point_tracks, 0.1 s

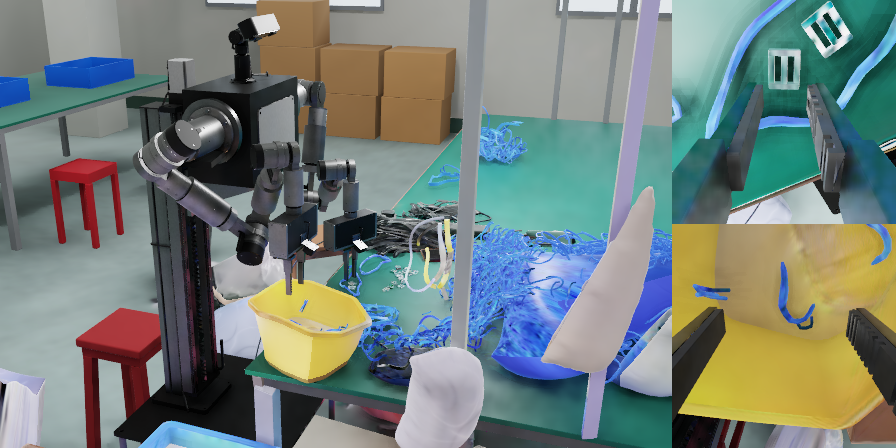R -94 137 1688, -1 94 34, -39 31 -87, 55. L 40 141 2069, 0 94 35, -75 23 -62, 21. Camera 869, 0 -94 -34
0: (294.2, 235.0, 1.647)
1: (302.0, 277.9, 1.720)
2: (287.6, 290.4, 1.655)
10: (350.5, 234.5, 2.027)
11: (344.7, 276.4, 2.057)
12: (355.5, 272.4, 2.082)

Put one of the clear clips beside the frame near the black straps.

0: (294.2, 235.1, 1.647)
1: (301.9, 278.0, 1.720)
2: (287.5, 290.5, 1.655)
10: (350.6, 230.8, 2.023)
11: (345.2, 273.0, 2.051)
12: (355.9, 269.1, 2.076)
